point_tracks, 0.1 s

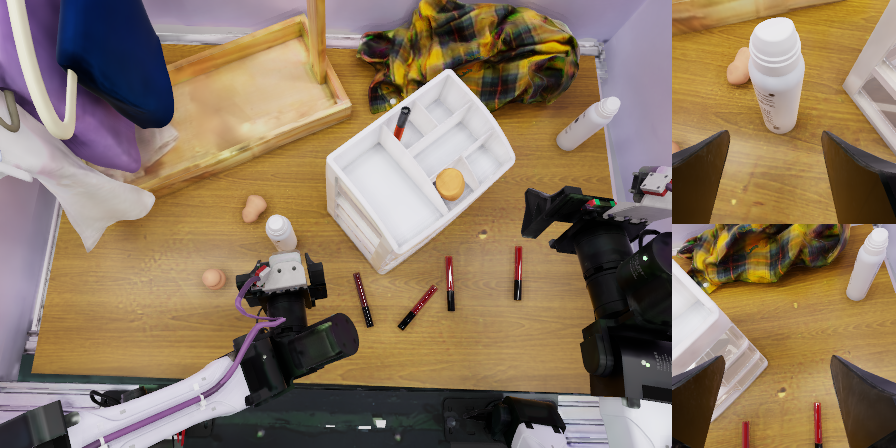R 323 -38 609, 4 -83 55, 99 12 10, 86. L -89 63 728, -16 -83 53, 99 -16 6, 76. Camera 826, 1 -24 -97
0: (587.6, 273.4, 0.543)
1: (529.0, 192.4, 0.603)
2: (598.6, 202.0, 0.614)
10: (290.8, 329.7, 0.664)
11: (311.4, 256.8, 0.731)
12: (254.9, 266.0, 0.725)

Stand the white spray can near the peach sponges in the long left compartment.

10: (291.3, 329.6, 0.664)
11: (312.2, 256.8, 0.730)
12: (256.0, 265.7, 0.725)
